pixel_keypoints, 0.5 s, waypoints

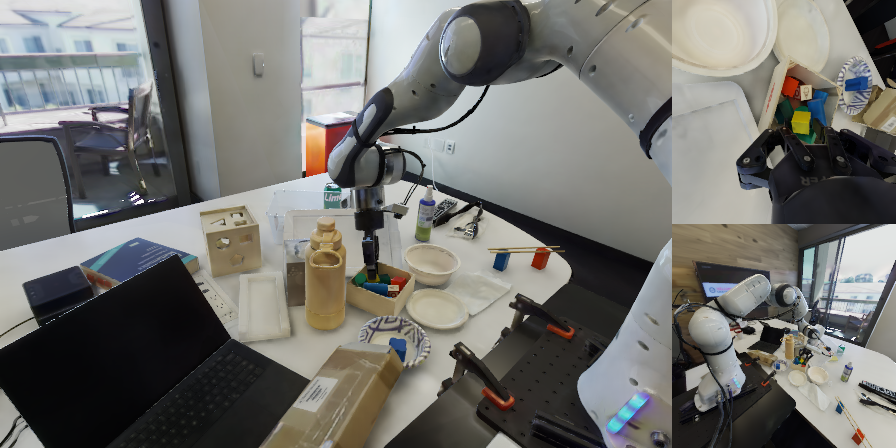R 96 128 975, 8 100 5, -21 6 -98, 47. Camera 632, 3 -88 -47

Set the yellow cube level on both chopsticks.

R534504498537571475537573522
